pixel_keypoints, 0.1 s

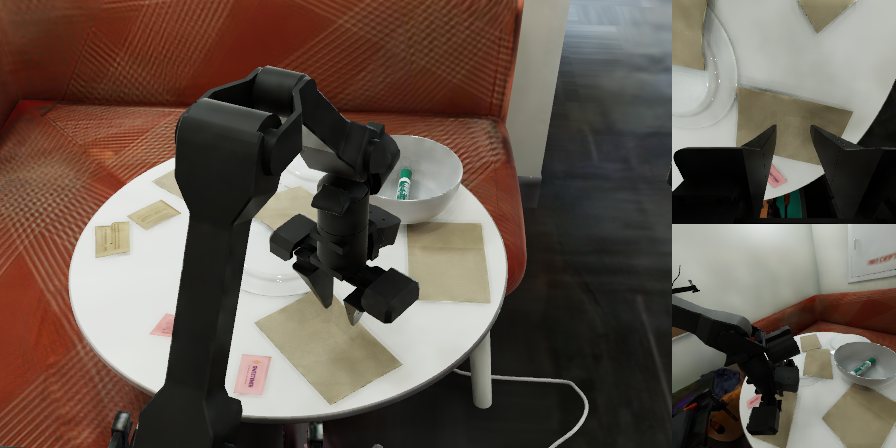R 6 103 1072, -1 75 66, 76 44 -49, 39. Camera 790, 0 -79 -62

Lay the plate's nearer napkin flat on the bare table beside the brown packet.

R529569459507657465541705456
